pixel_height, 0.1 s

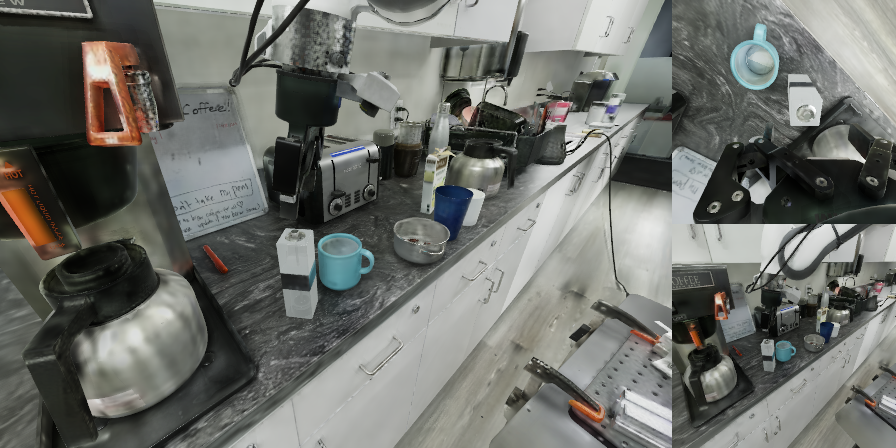R -56 163 357, -16 99 2, -15 0 -99, 88. Camera 368, -1 49 87, 100 2 0

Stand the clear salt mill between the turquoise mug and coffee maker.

R301202208500499500500
